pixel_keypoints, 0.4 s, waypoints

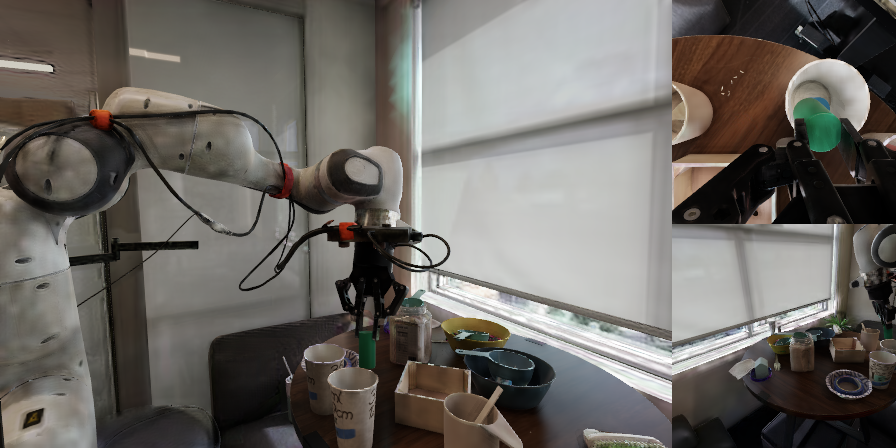R 56 192 592, -10 96 -25, -92 1 40, 29. Camera 423, -1 -100 -7

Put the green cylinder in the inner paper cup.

R520577486521681484510679466
